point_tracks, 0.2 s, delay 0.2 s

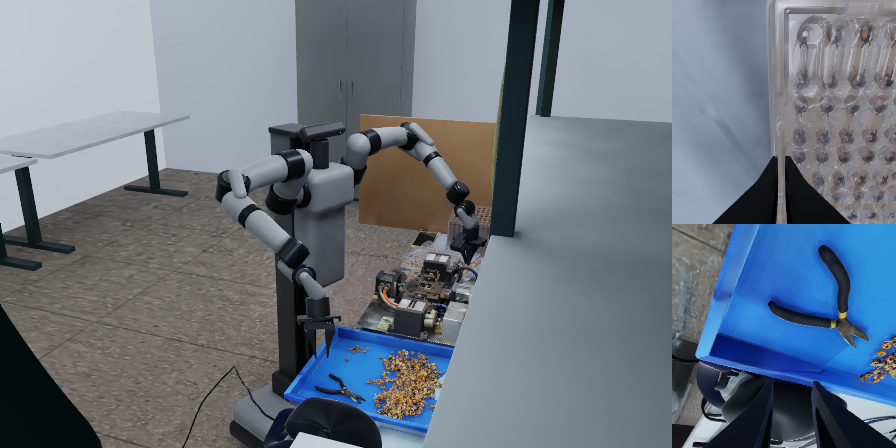R -35 310 1418, 7 100 -1, 99 -7 10, 24. L 462 132 2075, -1 94 35, -78 -22 58, 4. Base. Camera 881, 0 -94 -34
0: (317.8, 303.2, 1.420)
1: (312.2, 354.1, 1.416)
2: (330.5, 352.4, 1.421)
10: (470.7, 229.6, 2.033)
11: (464.5, 260.6, 2.082)
12: (470.8, 262.5, 2.068)
base: (0.000, 0.000, 0.000)

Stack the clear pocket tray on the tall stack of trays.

0: (273.3, 301.5, 1.385)
1: (263.8, 350.3, 1.403)
2: (282.2, 351.9, 1.394)
10: (471.1, 218.4, 2.012)
11: (465.1, 250.1, 2.060)
12: (470.4, 251.6, 2.049)
